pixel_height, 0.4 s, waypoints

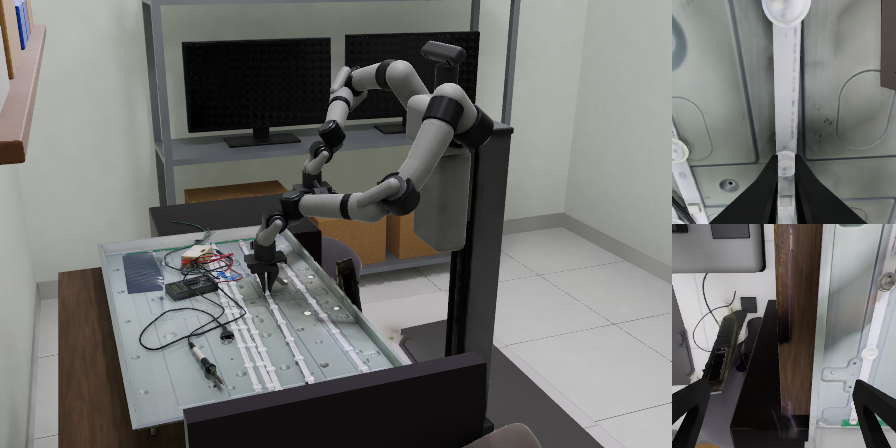R -68 697 1986, 1 100 2, -95 1 -32, 89. L -181 800 1700, 1 100 1, 96 -1 29, 10. Camera 859, 0 34 94, 100 0 0

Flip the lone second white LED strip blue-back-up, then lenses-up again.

L265291054499499501495
